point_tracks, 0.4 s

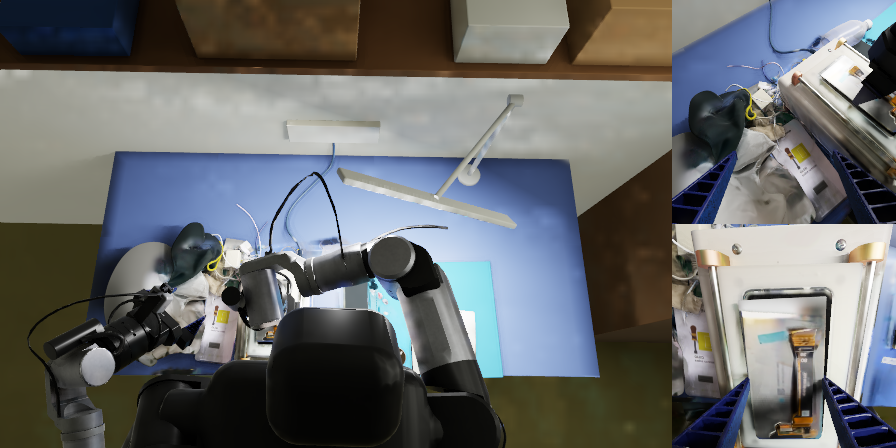R -153 208 1206, -7 22 97, 100 2 6, 69. L -334 181 1140, 48 -31 82, 76 62 -20, 94. Camera 1340, 0 -32 -95
0: (268.7, 308.0, 1.089)
1: (253.2, 310.8, 1.203)
2: (290.5, 311.3, 1.209)
10: (146.1, 329.7, 1.042)
11: (205.6, 320.7, 1.129)
12: (170.6, 287.7, 1.152)

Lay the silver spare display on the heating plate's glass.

0: (268.6, 307.9, 1.088)
1: (250.5, 310.7, 1.202)
2: (293.1, 311.3, 1.208)
10: (146.2, 329.8, 1.042)
11: (205.6, 320.5, 1.129)
12: (170.8, 287.9, 1.152)
